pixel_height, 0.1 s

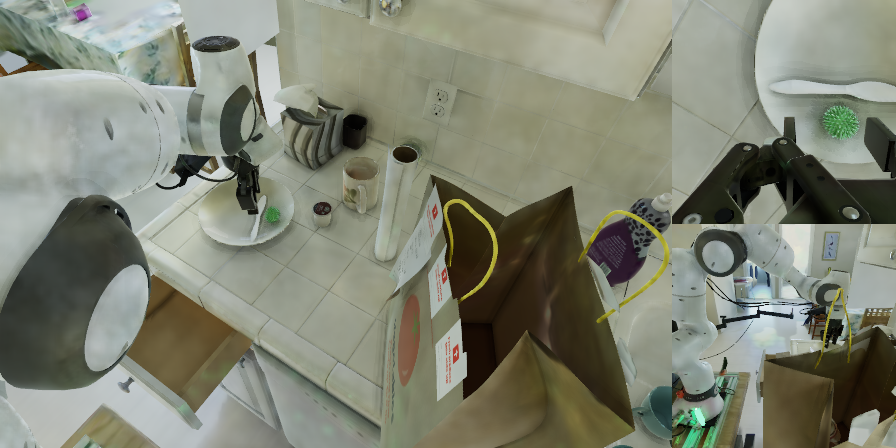R -165 648 610, 2 100 3, -5 -3 100, 54. Camera 756, 0 76 64, 100 -1 0

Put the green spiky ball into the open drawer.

R270192098496511503501
